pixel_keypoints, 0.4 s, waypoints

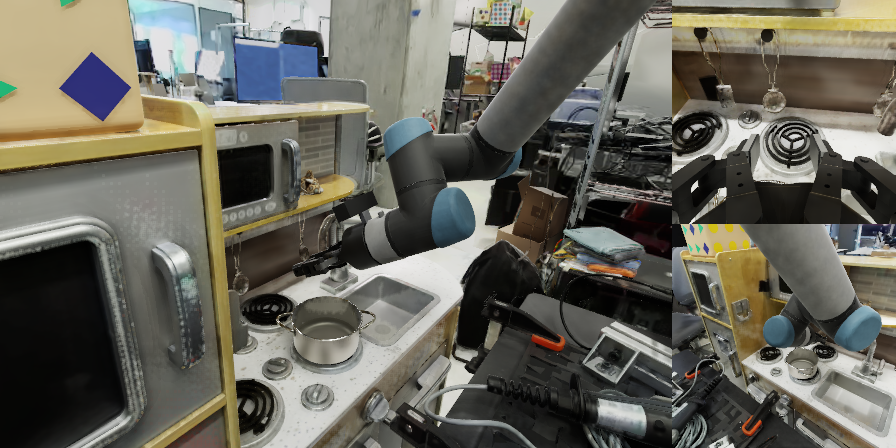R -48 73 698, -74 30 60, 54 -27 80, 45. Camera 548, 4 -93 -36

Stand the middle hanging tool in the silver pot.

R484579528420560519448542519
